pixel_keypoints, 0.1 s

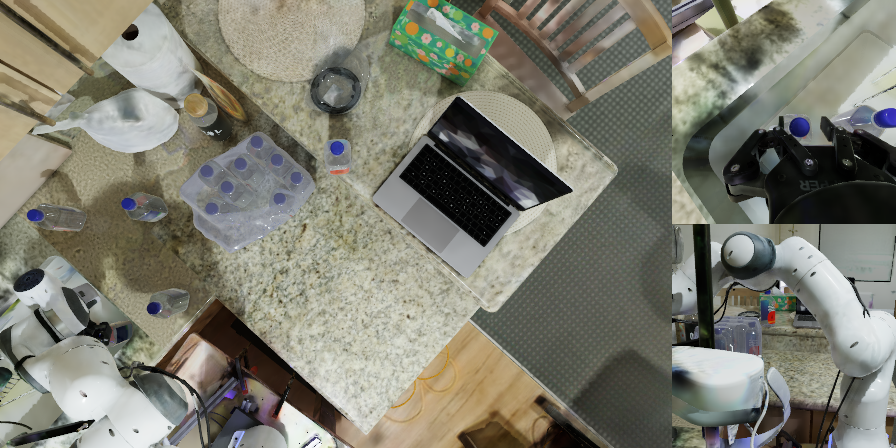R -690 339 1293, 3 62 79, -100 5 -1, 60. Camera 1481, 0 -5 -100

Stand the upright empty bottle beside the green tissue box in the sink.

R236643472270670474245672475
